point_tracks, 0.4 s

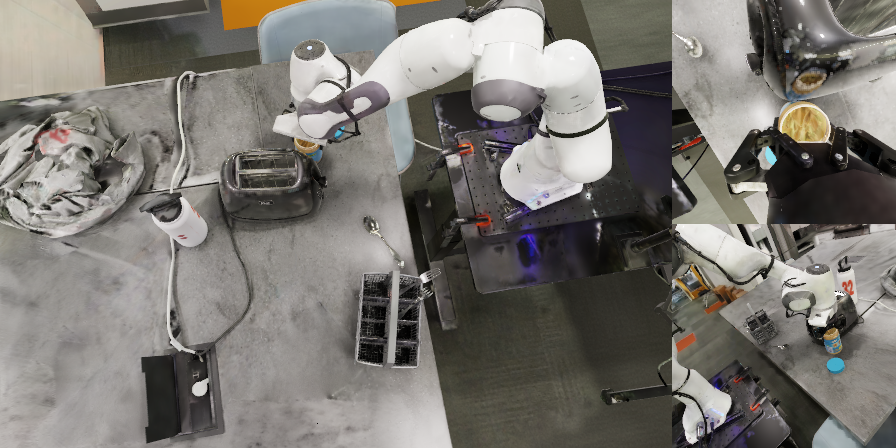R -76 -221 1446, -6 45 89, -96 -28 8, 75. Camera 1423, 0 -26 -97
0: (308.7, 114.8, 1.339)
1: (324.8, 147.4, 1.442)
2: (291.5, 137.9, 1.450)

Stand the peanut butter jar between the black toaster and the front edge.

0: (321.4, 99.5, 1.296)
1: (330.2, 131.7, 1.401)
2: (310.1, 126.6, 1.405)
